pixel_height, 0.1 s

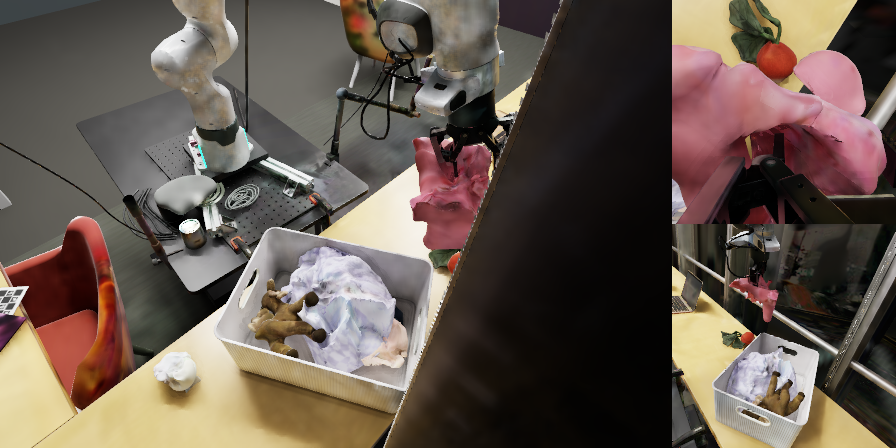R 259 457 552, 31 95 -4, 94 -31 -15, 64. Camera 827, 0 74 67, 100 0 0

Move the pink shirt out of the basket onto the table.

R502156360500491500461
